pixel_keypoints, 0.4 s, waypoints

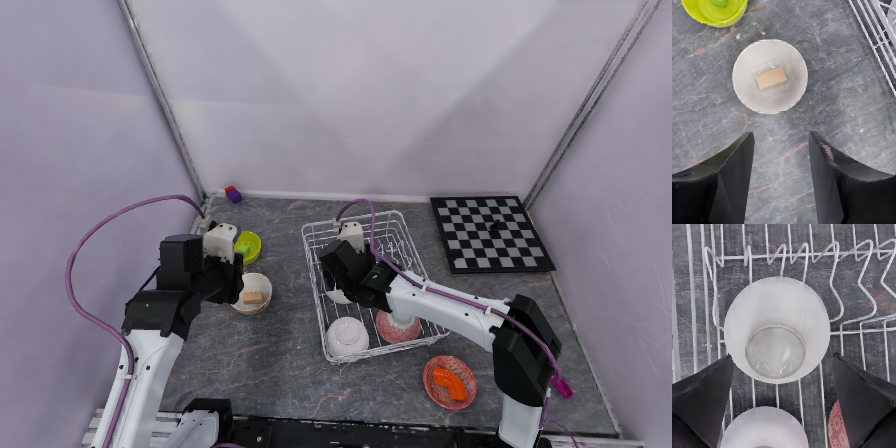R 29 119 855, -8 -21 97, 99 -13 5, 74. L -226 124 739, 17 -13 98, 97 20 -14, 40. Camera 885, 0 -65 -76

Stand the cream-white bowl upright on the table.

R518599500492575500531567500 L370612514415592510387583514
